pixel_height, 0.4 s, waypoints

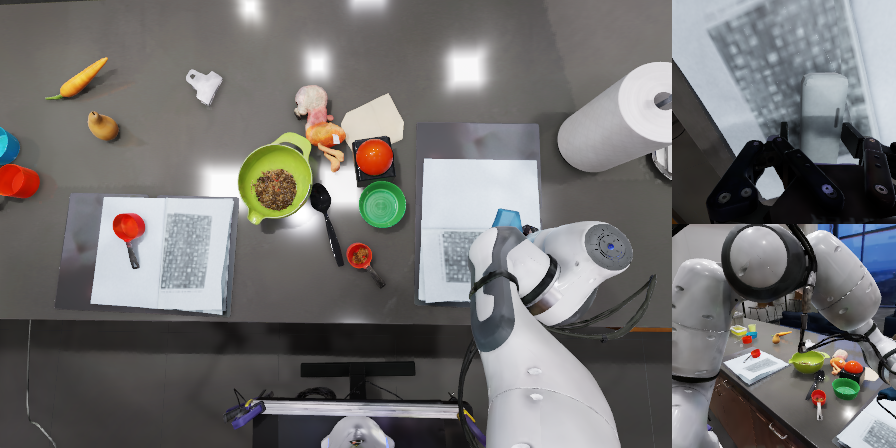R 359 834 21, -1 100 -3, 41 3 91, 65. Camera 867, -6 99 13, 100 6 0

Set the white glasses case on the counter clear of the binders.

R503256031503497499442
